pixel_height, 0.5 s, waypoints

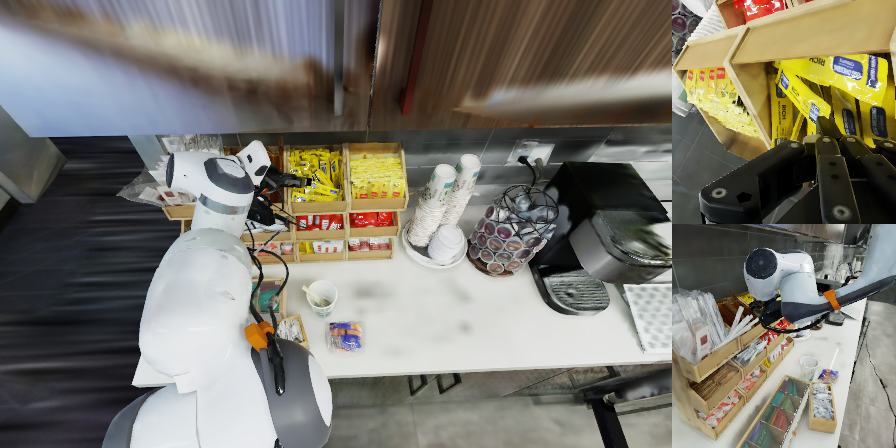R -72 595 604, 70 54 47, -70 41 58, 1. Camera 943, 1 79 61, 100 -1 0

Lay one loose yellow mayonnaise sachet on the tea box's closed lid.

R295171391507495494499
